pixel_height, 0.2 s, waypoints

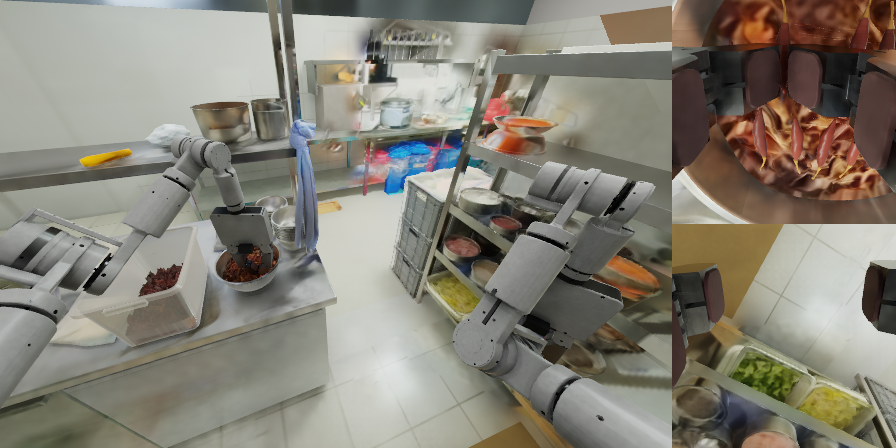R 452 623 304, 1 100 1, -75 0 67, 101. L -287 625 586, 0 100 9, -100 0 2, 13. Base. Camera 683, 0 58 82, 100 1 0

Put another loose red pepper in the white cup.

R508349060500500500500 L259270064500500500499 B500500500
